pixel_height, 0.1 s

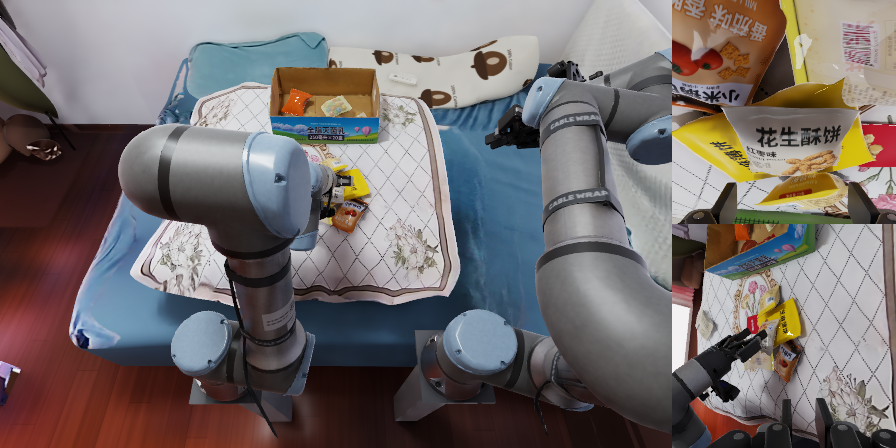R 321 602 579, -65 73 23, 75 66 1, 20. L -33 860 683, 17 78 60, -98 10 14, 77. Camera 931, -2 85 53, 100 2 0

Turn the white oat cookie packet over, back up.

R494141330500500500501 L332185058503499500501
